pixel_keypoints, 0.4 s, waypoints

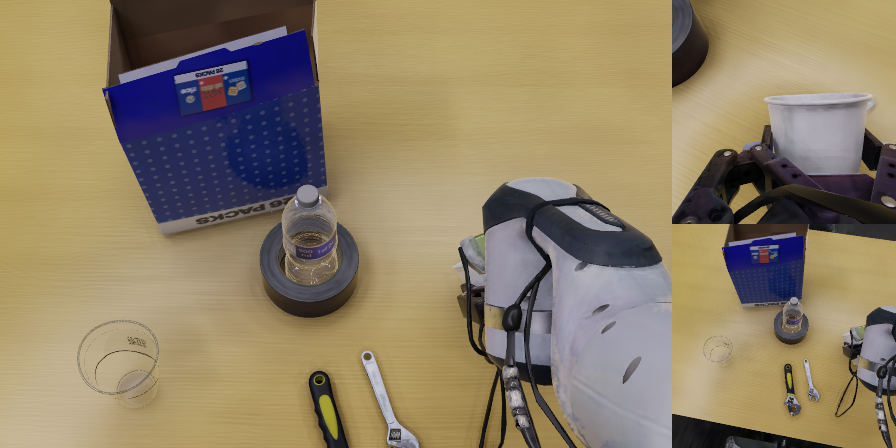R 196 70 1054, -27 -7 96, 90 -36 23, 75. Camera 1001, 0 -51 -86

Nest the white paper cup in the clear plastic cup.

R663586394559582381615509393
